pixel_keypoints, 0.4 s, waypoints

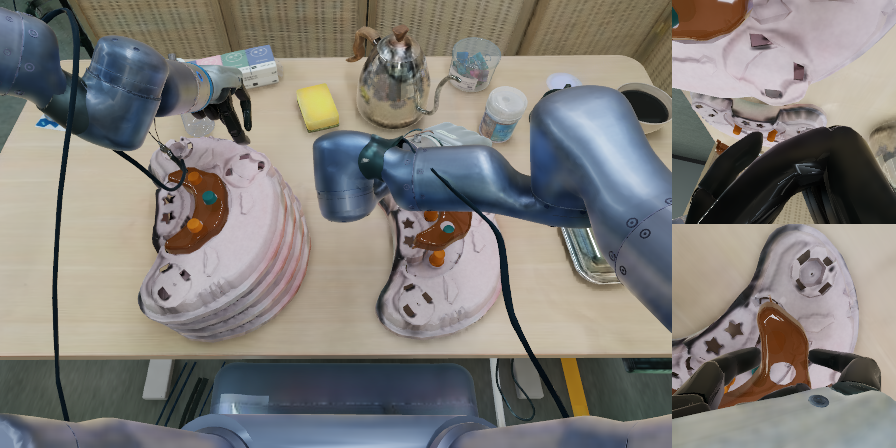R 161 -74 725, -7 45 89, 62 -67 39, 38, tips 1 96 117, -10 126 142, -19 80 94, -33 81 77, -49 81 65. L -137 -136 684, 54 55 63, -4 -74 68, 30, tips 14 94 114, 36 120 138, 34 77 90, 45 78 69, 61 79 61. Camera 700, -1 -52 -86

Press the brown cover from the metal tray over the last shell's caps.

R594364484572441497579429477t500500500i500501500 L352278500413352503409384498t500500499i500499500r500500500
